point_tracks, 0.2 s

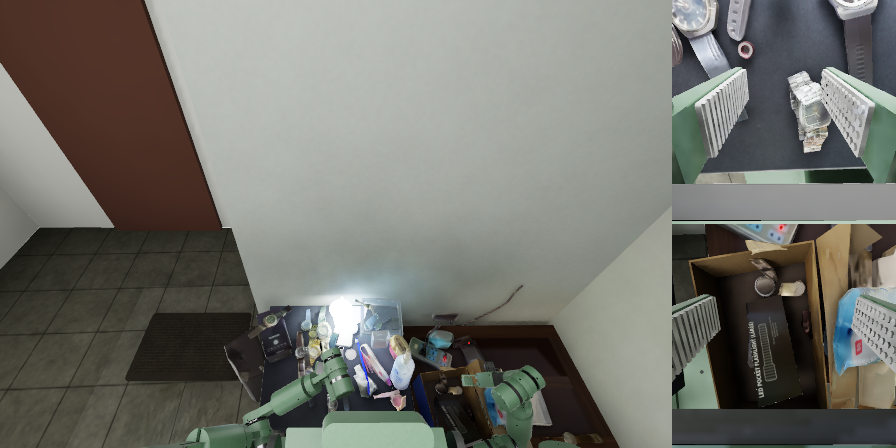R 485 544 1072, -1 47 88, 100 1 0, 85. L -34 599 1127, -6 67 74, 99 14 -4, 52. Camera 1280, 2 -71 -71
0: (492.1, 380.5, 0.966)
1: (461.3, 381.3, 1.072)
2: (491.8, 381.8, 1.071)
10: (328.2, 379.0, 1.038)
11: (336.5, 390.6, 1.125)
12: (317.0, 387.4, 1.128)

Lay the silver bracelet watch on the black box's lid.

10: (332.9, 389.6, 1.025)
11: (342.5, 400.0, 1.113)
12: (322.3, 401.4, 1.108)
